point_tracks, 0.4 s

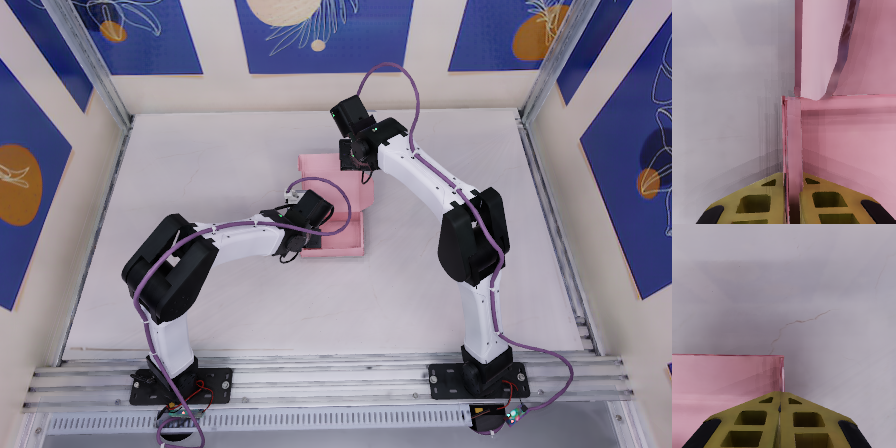R 58 -152 1021, 0 -5 100, 100 -1 0, 0. L -82 20 1065, 2 -4 100, 100 -1 -2, 6. Camera 955, 0 -51 -86
0: (364.1, 152.9, 0.901)
1: (356.4, 158.7, 1.021)
2: (365.1, 158.7, 1.021)
10: (296.6, 235.1, 0.945)
11: (307.5, 232.0, 1.065)
12: (296.8, 232.1, 1.065)

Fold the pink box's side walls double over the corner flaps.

0: (365.2, 155.0, 0.903)
1: (357.6, 162.0, 1.023)
2: (366.2, 161.9, 1.023)
10: (296.5, 235.5, 0.947)
11: (306.1, 232.2, 1.066)
12: (297.9, 232.3, 1.067)
